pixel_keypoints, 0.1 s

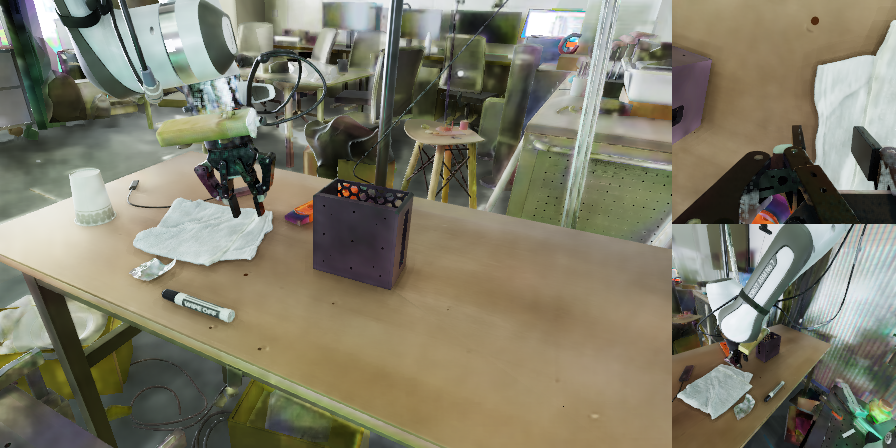R -151 -25 728, 17 89 41, -97 9 21, 40. Camera 388, 2 -89 -45

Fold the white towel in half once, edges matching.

R394377505432474504398480507
